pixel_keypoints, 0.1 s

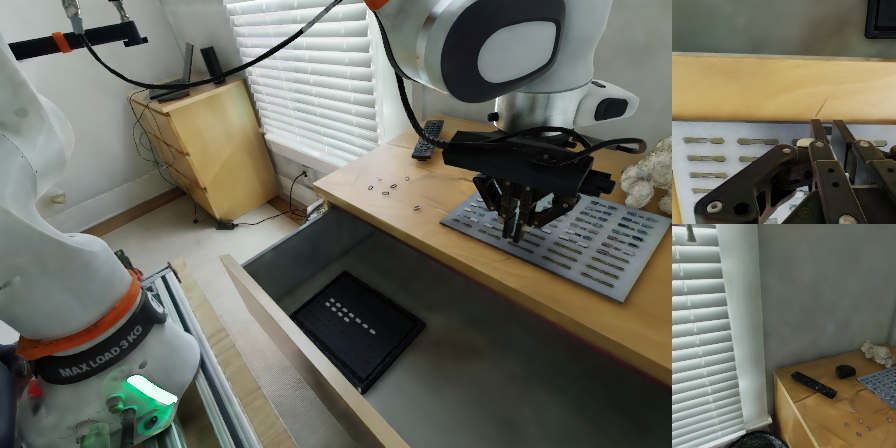R 264 10 487, 19 77 61, -65 -36 66, 12. Camera 407, -16 -78 -60

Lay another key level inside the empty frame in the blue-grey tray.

R723400491716516490690502496
